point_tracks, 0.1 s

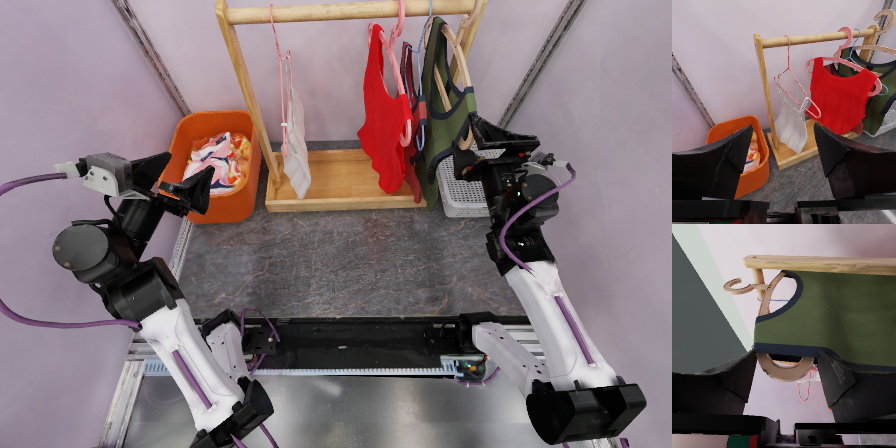R 267 -183 580, -7 -95 30, 1 30 95, 79. L -265 -105 502, 33 -92 23, 94 31 -14, 85. Camera 855, -3 -49 -87
0: (481.1, 187.8, 0.544)
1: (479.8, 117.4, 0.532)
2: (458.6, 147.0, 0.627)
10: (151.5, 227.1, 0.475)
11: (210.8, 172.6, 0.495)
12: (158.7, 155.9, 0.510)

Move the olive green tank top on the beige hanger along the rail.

0: (477.9, 184.0, 0.564)
1: (471.6, 122.8, 0.572)
2: (459.8, 139.9, 0.628)
10: (151.5, 227.1, 0.475)
11: (210.8, 172.6, 0.495)
12: (158.6, 155.9, 0.510)
